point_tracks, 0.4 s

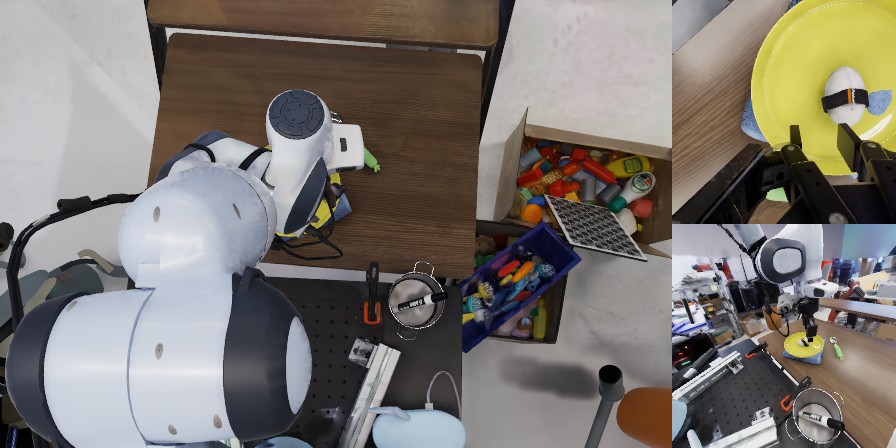R -43 -72 1109, 1 19 98, -77 -63 13, 33. Camera 1169, -1 -20 -98
0: (307.6, 163.7, 0.991)
1: (322.9, 192.5, 1.106)
2: (299.7, 173.7, 1.113)

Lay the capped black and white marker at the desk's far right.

0: (342.4, 198.6, 0.955)
1: (350.8, 230.5, 1.066)
2: (331.0, 206.1, 1.076)
